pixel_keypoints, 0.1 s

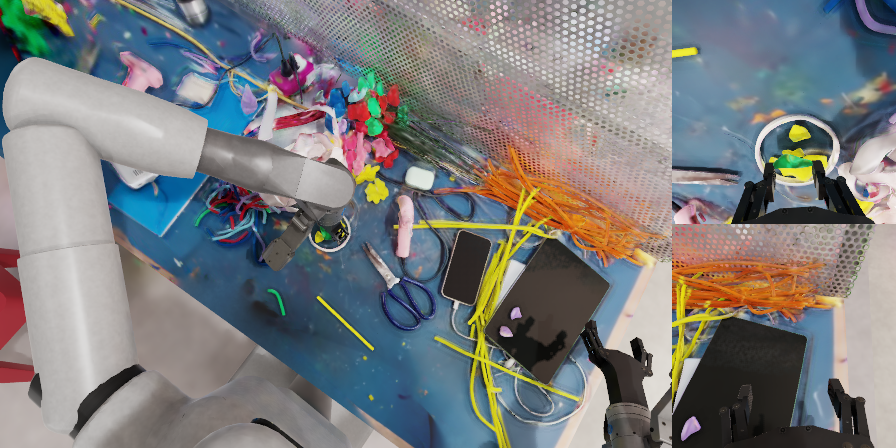R 479 192 702, 31 -62 72, 93 37 -8, 72. L -15 11 826, 0 24 97, -69 -71 18, 36. Camera 846, 0 -24 -97

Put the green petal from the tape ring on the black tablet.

R790763500749650500803683500 L504497468498509472514532473
